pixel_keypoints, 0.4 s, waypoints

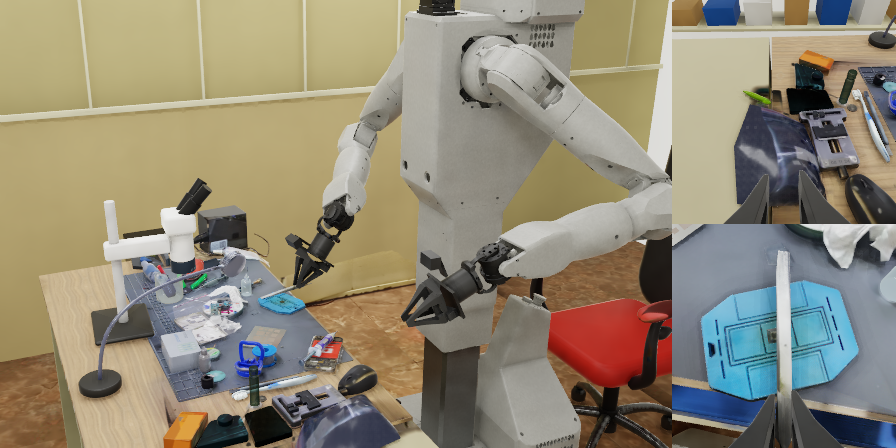R -100 158 2078, -52 85 -7, -57 -29 77, 10. L 144 185 1515, -84 51 -18, -38 -31 87, 18. Camera 908, 0 -94 -34

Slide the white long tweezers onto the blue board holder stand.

R487541490466601491461597488 L622593500570636498576646502
